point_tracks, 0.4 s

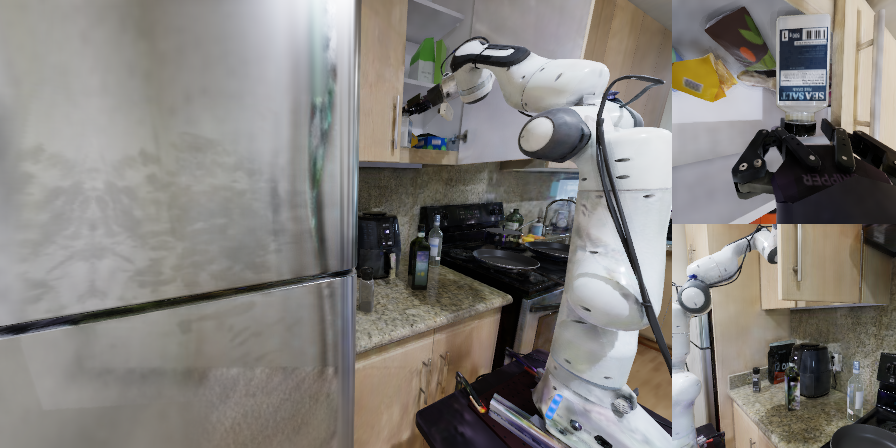R 313 -507 950, -74 18 65, -63 15 -76, 66. Camera 499, -1 -98 -20
0: (431.6, 97.8, 0.872)
1: (407.9, 115.3, 0.983)
2: (400.7, 110.5, 0.917)

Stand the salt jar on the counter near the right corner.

0: (430.9, 98.7, 0.878)
1: (407.7, 116.1, 0.990)
2: (400.2, 111.5, 0.924)
